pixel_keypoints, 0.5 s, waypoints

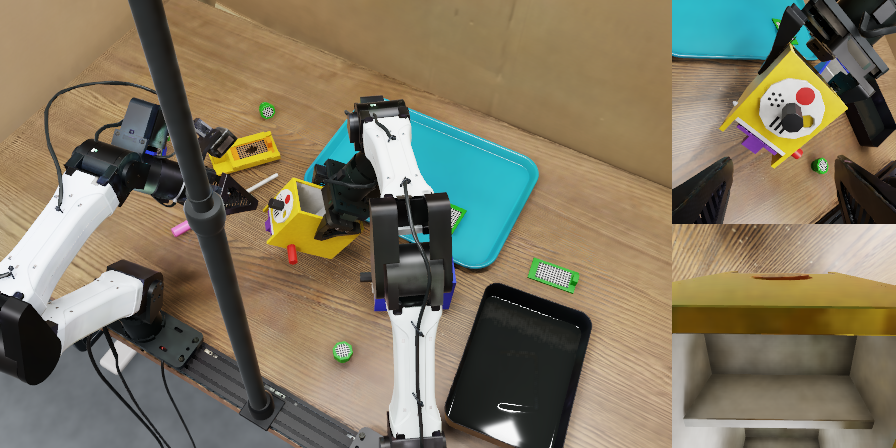R -31 -12 1121, -57 53 63, 16 82 -54, 70. L -149 -39 1046, 80 22 56, 52 20 -83, 59. Camera 1067, -1 -56 -83

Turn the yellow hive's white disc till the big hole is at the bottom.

R524429500480472490483507510 L343419482423455494404444482
